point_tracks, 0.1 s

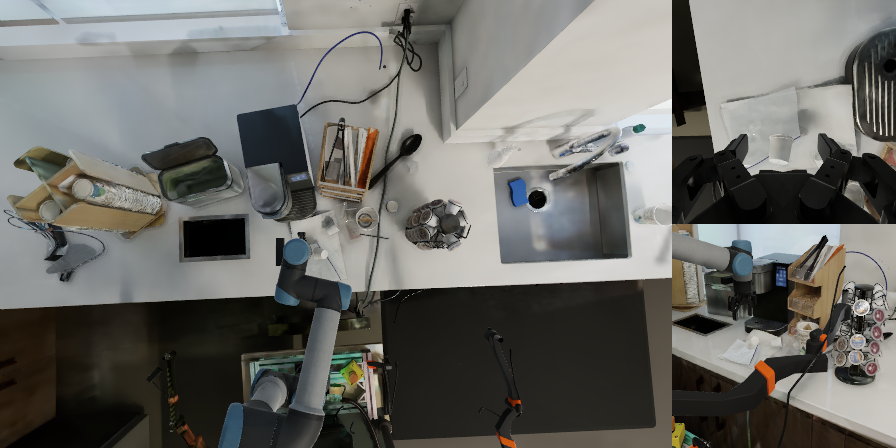R -121 104 1318, -2 9 100, -1 -100 9, 78. Camera 1470, 0 -6 -100
0: (300.7, 251.8, 1.199)
1: (303.2, 265.7, 1.314)
2: (303.1, 238.9, 1.323)

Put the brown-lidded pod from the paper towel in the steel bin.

0: (304.2, 252.8, 1.212)
1: (306.2, 266.2, 1.327)
2: (307.0, 239.7, 1.335)
